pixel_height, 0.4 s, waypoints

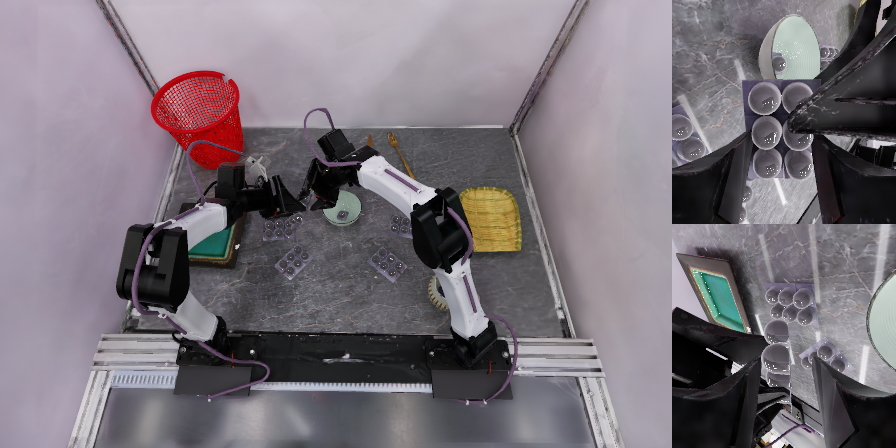R -108 834 546, -60 78 20, 76 63 -16, 46. L -139 840 527, 76 49 42, 61 -76 -22, 50. Camera 956, -3 87 49, 100 4 0

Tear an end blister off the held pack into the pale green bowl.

R305198127503502500499 L296208116500500500493
